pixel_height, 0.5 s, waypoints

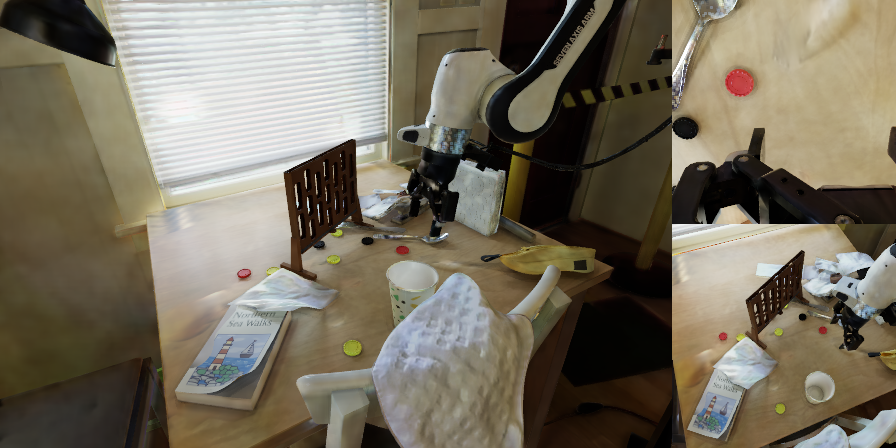R 161 391 699, -19 98 -3, 30 3 -95, 88. Camera 501, -3 47 88, 100 6 0

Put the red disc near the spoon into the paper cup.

R405237043502505478500
